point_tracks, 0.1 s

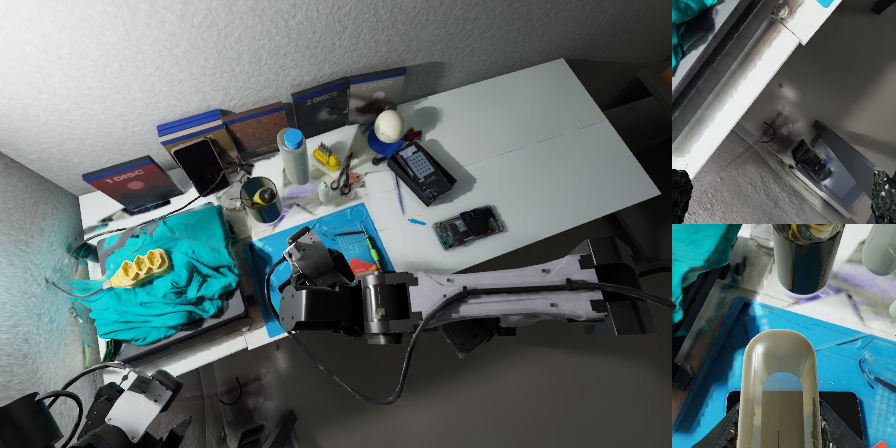R -59 74 612, -47 -28 83, 78 -58 25, 31. L -268 285 512, 16 4 99, 86 48 -16, 88. Camera 768, 1 -33 -94
0: (334.6, 293.6, 0.512)
1: (293.0, 272.3, 0.606)
2: (315.0, 255.5, 0.618)
10: (93.9, 459.7, 0.393)
11: (190.1, 428.6, 0.503)
12: (136.1, 388.5, 0.520)

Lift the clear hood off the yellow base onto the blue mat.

0: (324.8, 305.5, 0.507)
1: (294.9, 272.3, 0.606)
2: (304.1, 266.2, 0.609)
10: (93.8, 459.9, 0.393)
11: (190.1, 428.6, 0.503)
12: (136.2, 388.5, 0.520)
